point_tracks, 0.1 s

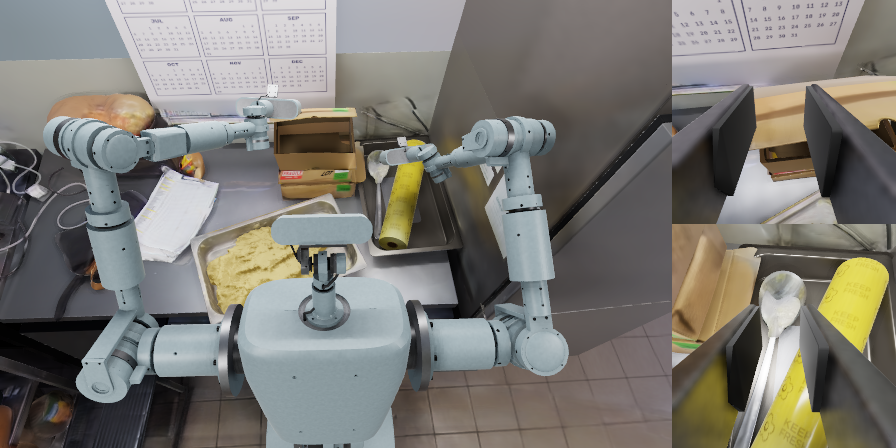R 204 -233 1365, -13 -14 98, 98 -16 11, 24. L -169 -349 1173, 4 -32 95, 100 6 -2, 31. Camera 1271, 1 -53 -85
0: (406.1, 155.1, 1.247)
1: (389.1, 157.0, 1.363)
2: (401.6, 155.2, 1.368)
10: (270.9, 107.5, 1.059)
11: (287.4, 106.1, 1.172)
12: (270.3, 105.2, 1.173)

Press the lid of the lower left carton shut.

0: (406.2, 155.1, 1.248)
1: (389.1, 157.0, 1.363)
2: (401.7, 155.2, 1.368)
10: (271.8, 105.5, 1.060)
11: (288.3, 104.5, 1.173)
12: (271.5, 103.5, 1.174)
